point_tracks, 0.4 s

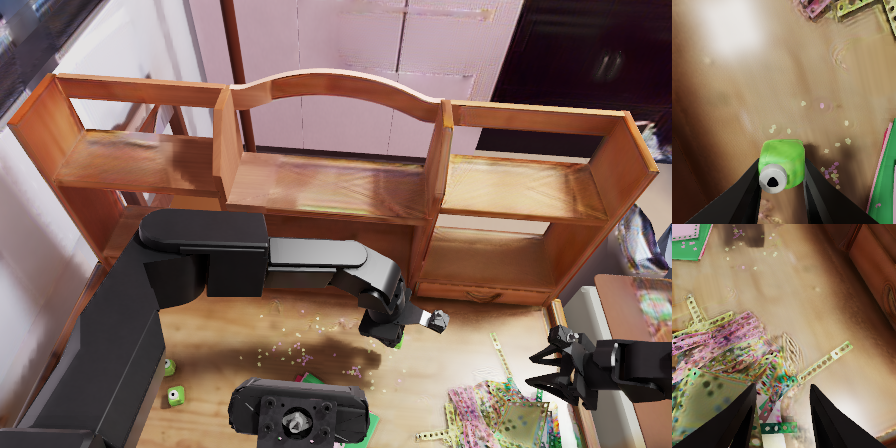R 340 251 784, -63 24 74, 41 -70 58, 40. L 103 205 840, 22 67 71, -38 72 -58, 29. Camera 859, 2 -62 -78
0: (610.5, 370.5, 0.695)
1: (532.3, 387.1, 0.766)
2: (537.9, 355.6, 0.801)
10: (382.9, 299.3, 0.755)
11: (388.2, 347.8, 0.826)
12: (396.3, 324.6, 0.854)

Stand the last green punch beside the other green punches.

0: (610.4, 370.3, 0.695)
1: (532.1, 387.2, 0.766)
2: (537.8, 355.1, 0.802)
10: (382.1, 299.2, 0.753)
11: (388.7, 345.4, 0.826)
12: (395.2, 327.2, 0.848)
